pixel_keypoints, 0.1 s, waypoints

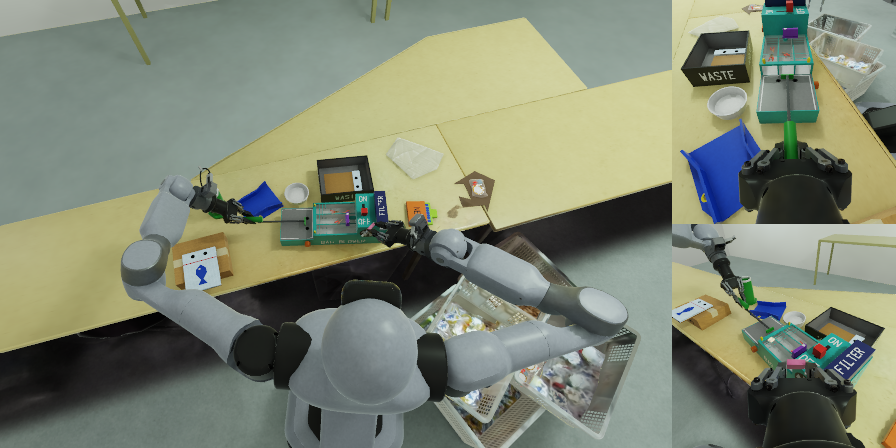R 120 11 1179, -62 -19 76, 65 -67 36, 30. L -306 -13 1317, 68 33 66, 4 88 -47, 20. Camera 1249, 0 -46 -89

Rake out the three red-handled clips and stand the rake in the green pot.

R563517500534508505537502495 L397477501425498505425491498
